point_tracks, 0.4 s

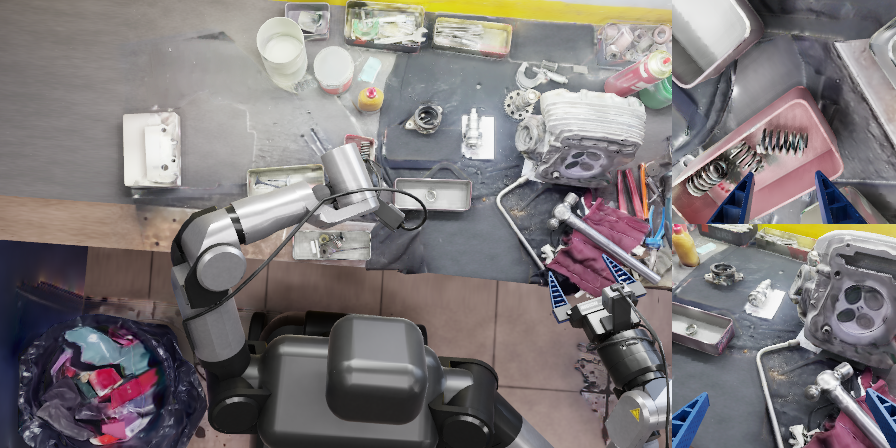R 459 87 1176, -24 -76 60, 95 -32 -3, 101. L 47 -78 1333, 11 -2 99, -62 78 9, 38. Camera 1403, 0 -5 -100
0: (611.2, 324.7, 1.104)
1: (548.4, 280.1, 1.178)
2: (609.9, 259.9, 1.175)
10: (353.3, 185.5, 1.213)
11: (349.6, 198.2, 1.335)
12: (366.4, 177.0, 1.330)

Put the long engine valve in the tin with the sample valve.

10: (346.7, 205.5, 1.197)
11: (347.6, 212.7, 1.317)
12: (351.5, 197.1, 1.315)
